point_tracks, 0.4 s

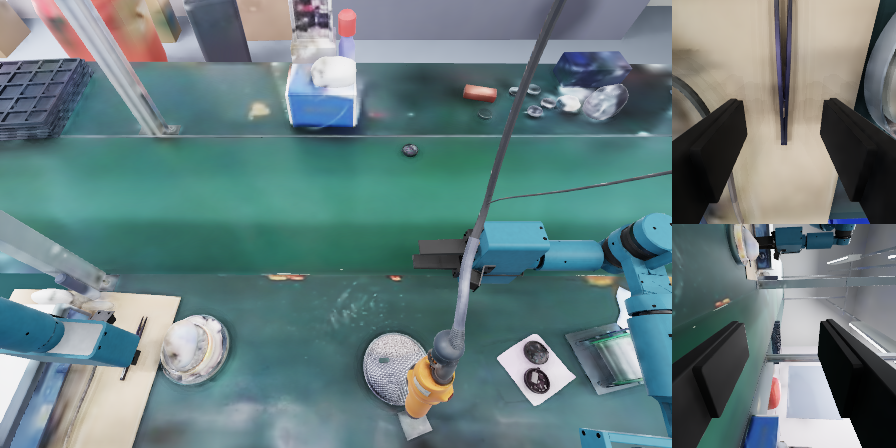R 140 49 515, -100 0 3, -3 -51 -86, 42. L -368 223 546, 1 52 86, 100 5 -5, 44. Camera 617, -2 -51 -86
0: (500.5, 255.2, 0.511)
1: (420.2, 262.9, 0.542)
2: (428.4, 246.0, 0.488)
10: (66.3, 341.4, 0.444)
11: (136.3, 357.2, 0.545)
12: (100.0, 354.5, 0.548)

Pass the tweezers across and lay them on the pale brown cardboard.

0: (499.2, 255.3, 0.511)
1: (418.9, 263.1, 0.542)
2: (427.1, 246.1, 0.488)
10: (49.4, 330.2, 0.419)
11: (126.3, 348.6, 0.520)
12: (88.5, 345.9, 0.523)
